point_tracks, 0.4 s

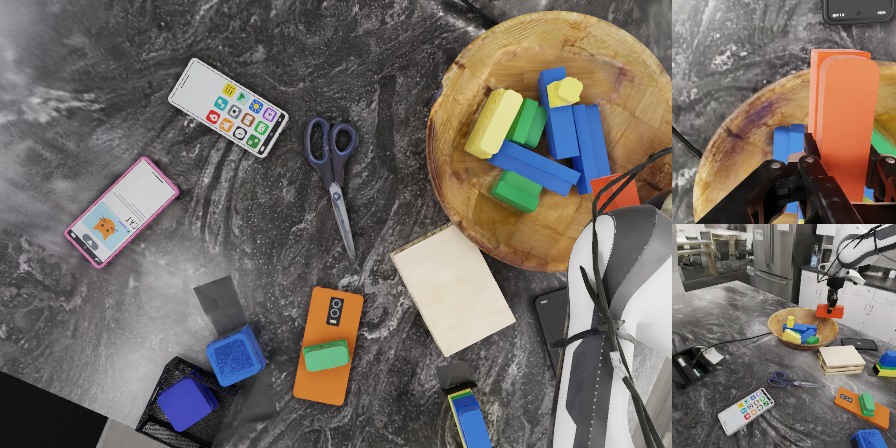R 358 -2 812, 0 -1 100, -97 23 0, 32. Camera 972, 0 1 -100
0: (674.7, 223.6, 0.692)
1: (644.4, 217.8, 0.812)
2: (604.0, 227.2, 0.812)

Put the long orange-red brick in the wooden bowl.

0: (681.5, 152.3, 0.689)
1: (637.3, 160.7, 0.809)
2: (621.2, 163.5, 0.809)
